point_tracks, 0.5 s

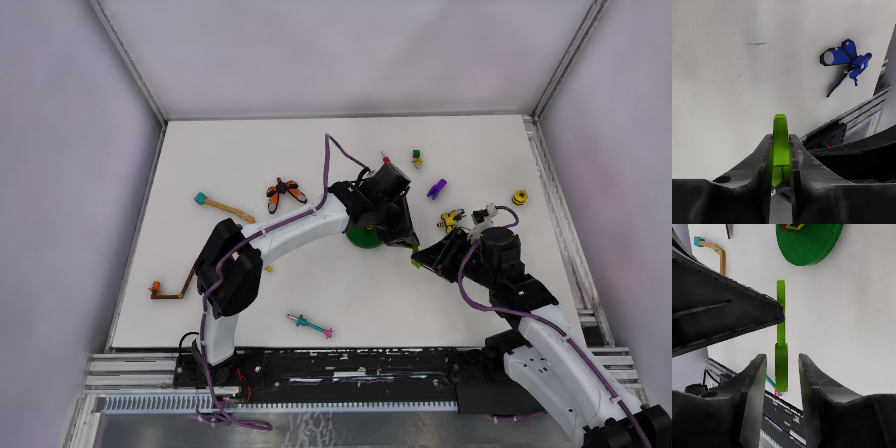R 188 73 892, -56 -32 77, 63 45 64, 26. L 171 37 913, 61 20 77, 79 -29 -55, 11. Camera 968, -3 -48 -88
0: (465.6, 281.0, 0.800)
1: (416.5, 253.4, 0.877)
2: (426.8, 261.6, 0.907)
10: (384.4, 230.2, 0.821)
11: (418.3, 238.5, 0.905)
12: (406.0, 242.2, 0.921)

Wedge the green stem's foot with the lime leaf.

0: (465.4, 280.2, 0.800)
1: (416.5, 251.9, 0.876)
2: (426.8, 260.2, 0.906)
10: (384.4, 230.2, 0.821)
11: (416.1, 239.2, 0.907)
12: (408.2, 241.6, 0.918)
